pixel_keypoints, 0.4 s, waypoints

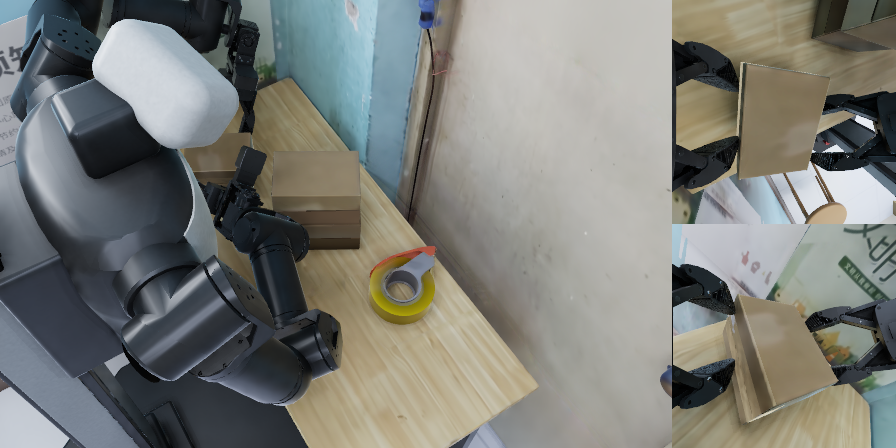R -292 -86 1443, -45 -30 84, 81 28 52, 60. L -260 -190 1500, -27 85 45, -93 -12 -34, 60. Camera 1217, 0 -57 -82

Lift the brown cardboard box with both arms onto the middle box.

R403422449368389450400405451 L407258459382336453415342453
